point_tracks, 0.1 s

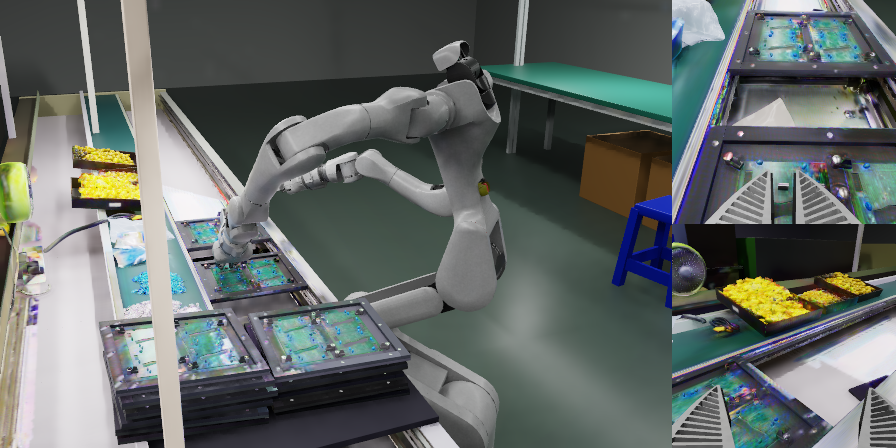R -246 -117 2354, -86 18 47, 40 -33 85, 118. L -309 115 2015, -25 37 90, 94 -12 31, 17. Base. Camera 806, 0 -94 -34
0: (291.7, 181.0, 2.298)
1: (250.9, 194.7, 2.295)
2: (271.2, 182.6, 2.413)
10: (231.3, 250.3, 1.907)
11: (232.7, 263.7, 2.021)
12: (219.8, 265.5, 2.009)
base: (0.000, 0.000, 0.000)

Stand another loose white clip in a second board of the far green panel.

10: (229.7, 244.8, 1.914)
11: (232.3, 263.5, 2.021)
12: (219.2, 265.4, 2.010)
